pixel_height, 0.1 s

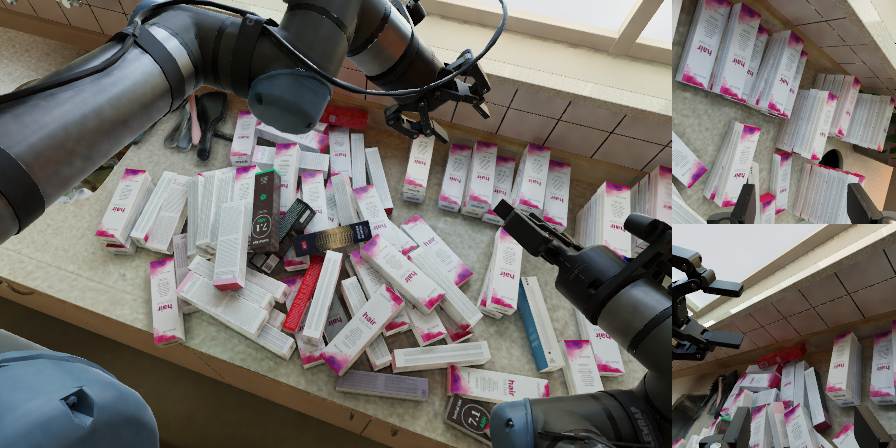R 254 509 311, -36 35 87, 79 60 8, 70. L 188 468 438, 71 70 -1, 70 -71 7, 63. Camera 791, 1 87 50, 100 -1 0

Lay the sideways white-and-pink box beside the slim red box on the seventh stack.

R495201305502493511499 L463124323500500500499
